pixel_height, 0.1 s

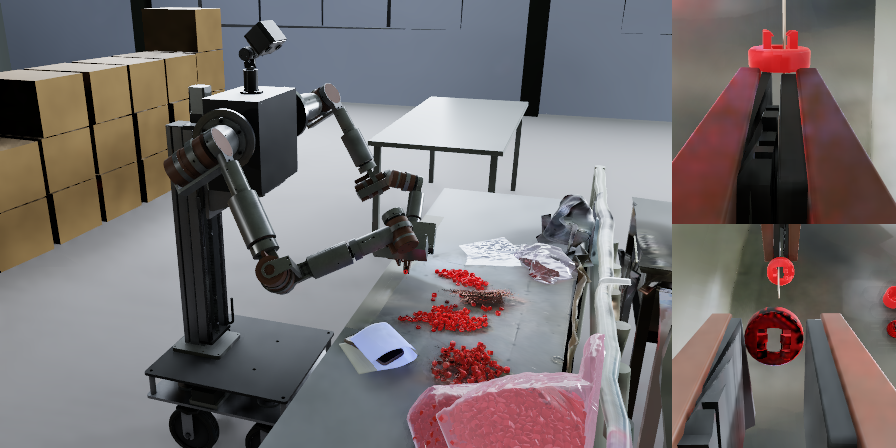R 186 713 1659, 17 70 70, 97 0 -24, 12. L 209 779 1753, -17 71 -69, -97 0 24, 1. Base. Head 0 50. Camera 866, 0 34 94, 100 0 0

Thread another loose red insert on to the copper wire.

R403262145500500500488 L407268087500500500499 B500500500 E500500
